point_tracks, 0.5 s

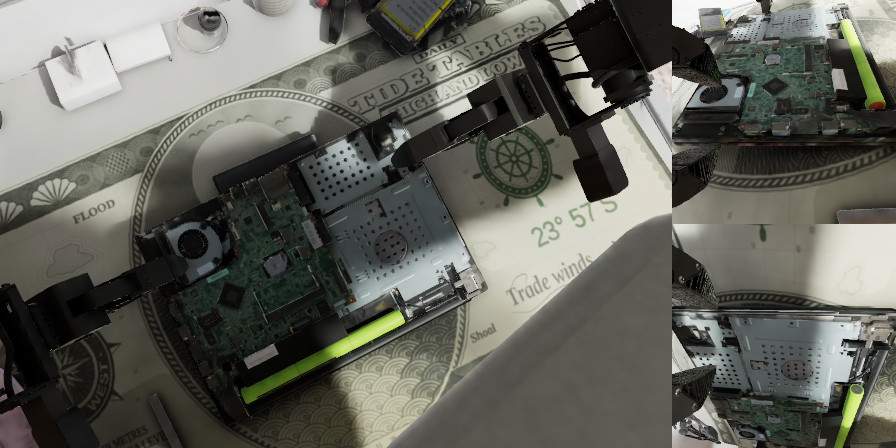R 88 -80 851, -67 33 66, -60 28 -75, 57. L -192 56 820, 53 -24 81, -73 36 58, 57. Camera 870, 0 -25 -97
0: (495.0, 111.3, 0.772)
1: (427.8, 149.2, 0.880)
2: (393.4, 163.0, 0.823)
10: (78.1, 309.3, 0.722)
11: (145.9, 284.2, 0.842)
12: (186.4, 262.1, 0.797)

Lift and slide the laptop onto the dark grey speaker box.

0: (485.1, 102.8, 0.776)
1: (417.9, 144.7, 0.882)
2: (384.4, 155.6, 0.824)
10: (73.6, 291.0, 0.727)
11: (145.2, 269.0, 0.845)
12: (182.9, 246.5, 0.799)
